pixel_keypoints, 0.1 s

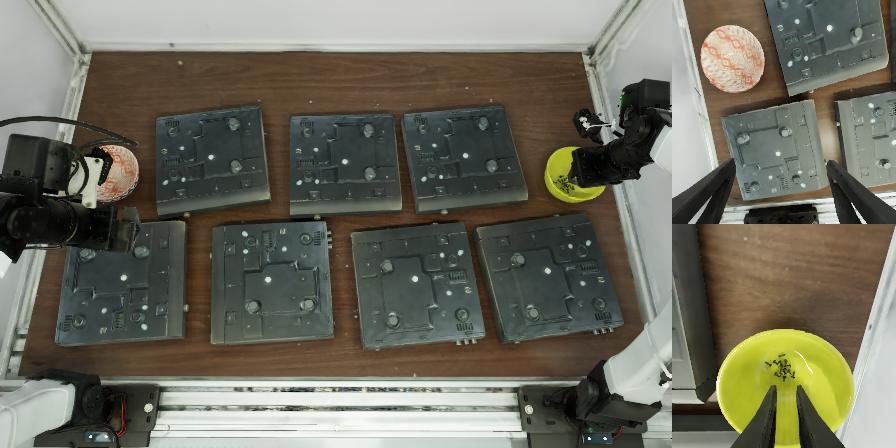R 460 -90 906, -4 16 99, 99 -12 6, 17. L -356 3 748, 4 4 100, 99 13 -5, 88. Camera 861, 0 -36 -93

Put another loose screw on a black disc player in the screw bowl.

R786389449733421456755415456 L227498500308509500240496500
